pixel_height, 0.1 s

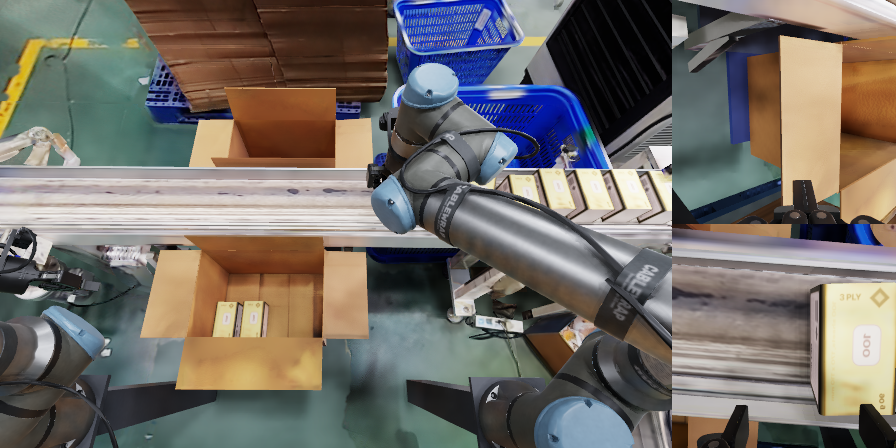R 139 668 380, 0 100 1, 100 0 9, 75. L -576 774 176, 67 74 0, 74 -67 0, 0. Camera 802, 0 92 40, 100 0 0

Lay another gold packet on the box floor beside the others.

R407185109500499501499 L093287029500500500499
